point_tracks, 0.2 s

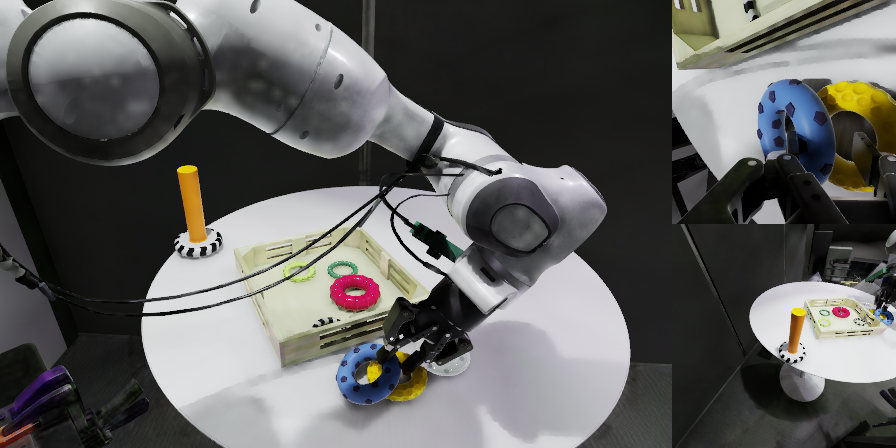R 87 199 645, -60 71 38, 80 47 38, 45. Camera 522, 0 -88 -47
0: (453.3, 308.4, 0.600)
1: (378.7, 352.7, 0.633)
2: (411.8, 368.6, 0.657)

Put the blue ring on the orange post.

0: (449.5, 308.5, 0.596)
1: (375.5, 354.4, 0.629)
2: (409.1, 369.2, 0.654)
